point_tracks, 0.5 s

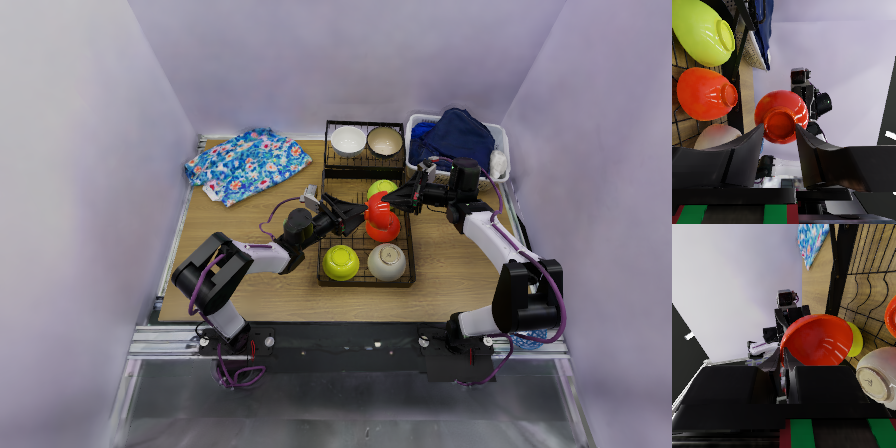R 133 -68 847, -93 -19 31, 16 55 82, 5. L 68 -34 888, 78 -54 32, 0 -51 -86, 50. Camera 949, 1 -49 -87
0: (434.3, 206.0, 0.810)
1: (387.0, 195.0, 0.836)
2: (387.2, 200.9, 0.857)
10: (326.5, 235.9, 0.850)
11: (361.8, 204.4, 0.858)
12: (360.2, 218.2, 0.918)

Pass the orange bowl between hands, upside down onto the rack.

0: (434.3, 206.3, 0.809)
1: (386.7, 192.3, 0.826)
2: (387.3, 204.1, 0.866)
10: (326.2, 235.9, 0.849)
11: (361.4, 208.9, 0.874)
12: (360.7, 214.4, 0.899)
